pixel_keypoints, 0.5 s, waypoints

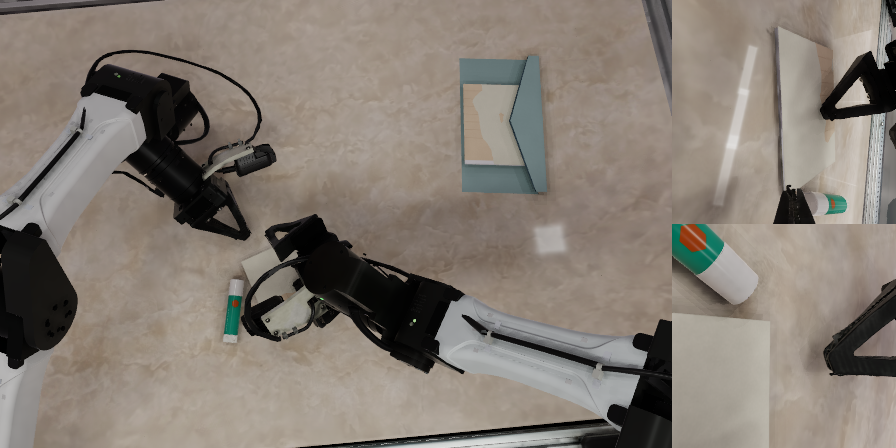R -64 47 713, -65 -24 72, -33 -77 -55, 91. L -132 10 737, 63 64 44, 23 39 -89, 0. Camera 752, -2 -25 -97

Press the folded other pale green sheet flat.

R513594476465588476436500474 L338426499403520496402512497
